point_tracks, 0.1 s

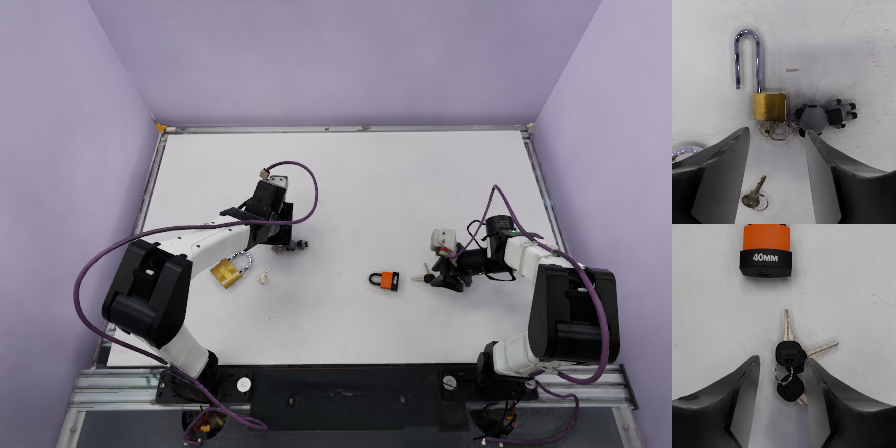R 235 122 974, -77 19 60, 18 -85 50, 36. L -149 27 1026, 6 -7 100, 100 6 -6, 42. Camera 953, -2 -51 -86
0: (485.1, 268.8, 0.901)
1: (434.3, 286.2, 0.959)
2: (435.6, 264.7, 0.988)
10: (265.4, 240.0, 0.907)
11: (288.8, 235.4, 1.024)
12: (264.4, 233.9, 1.028)

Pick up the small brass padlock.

0: (485.1, 268.8, 0.901)
1: (434.3, 286.4, 0.959)
2: (435.6, 264.5, 0.988)
10: (264.7, 239.9, 0.907)
11: (287.9, 235.4, 1.024)
12: (263.4, 234.1, 1.028)
